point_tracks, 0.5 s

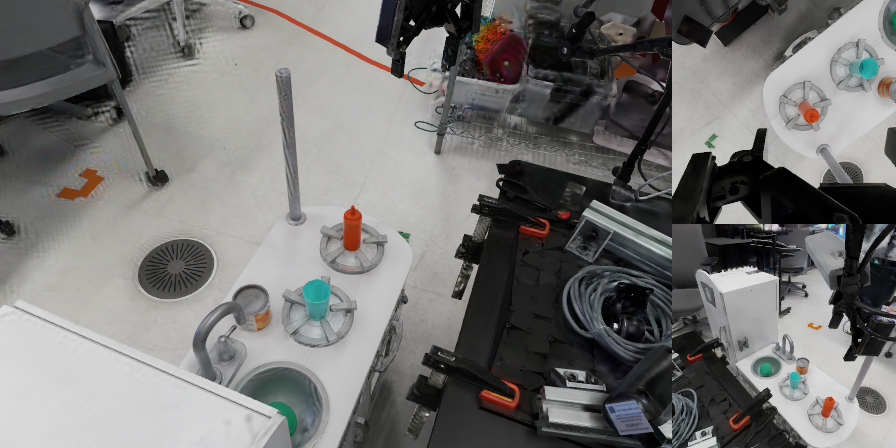R 123 -214 710, -3 77 63, -86 30 -42, 87. Camera 813, 0 -66 -75
0: (437.7, -22.5, 0.634)
1: (453.3, 63.9, 0.732)
2: (392.7, 77.5, 0.688)

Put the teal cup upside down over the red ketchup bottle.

0: (365.8, 112.6, 0.796)
1: (385.7, 191.1, 0.836)
2: (321.0, 181.8, 0.830)
